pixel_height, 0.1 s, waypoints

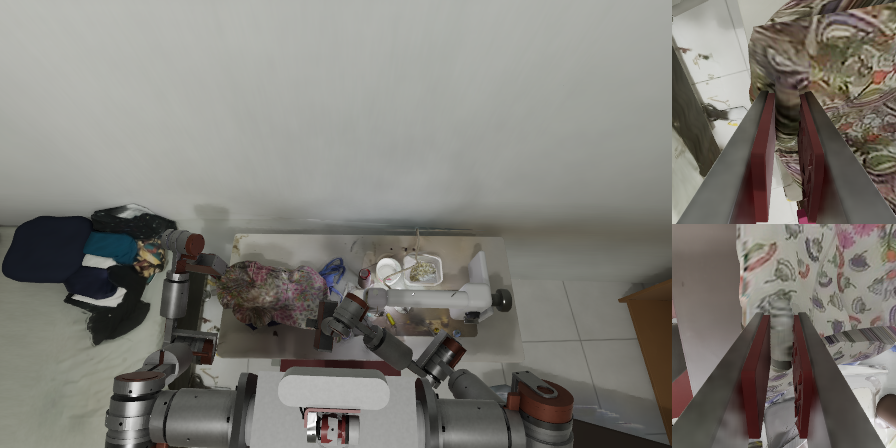R -79 1312 257, -24 94 23, 13 -20 97, 9. L -454 1313 432, 17 98 -5, 96 -18 -20, 9. Camera 1475, -1 90 44, 100 1 0

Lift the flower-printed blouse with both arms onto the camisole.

R316314208496501495491 L212265206502499500491
